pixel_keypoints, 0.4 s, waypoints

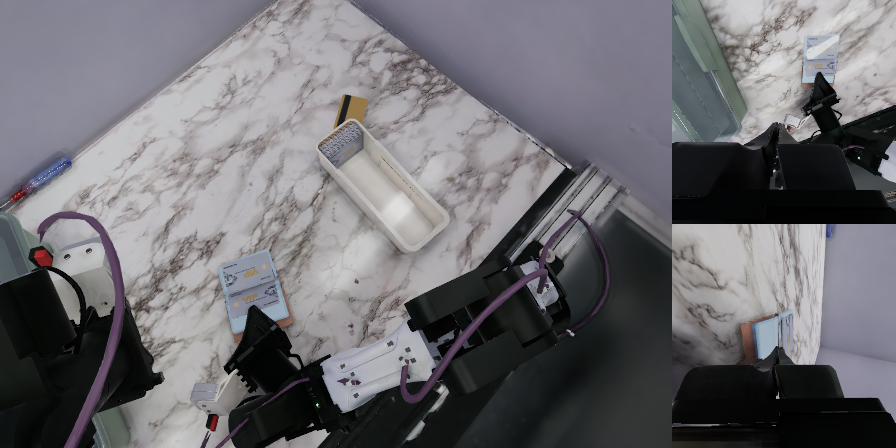R -141 156 705, -68 -44 59, -16 -69 -71, 0. L -227 153 484, -14 -9 99, 95 -30 11, 0. Camera 752, 0 -31 -95

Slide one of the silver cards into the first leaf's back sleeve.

R459707479415640477413632481 L261780500315693501294703500
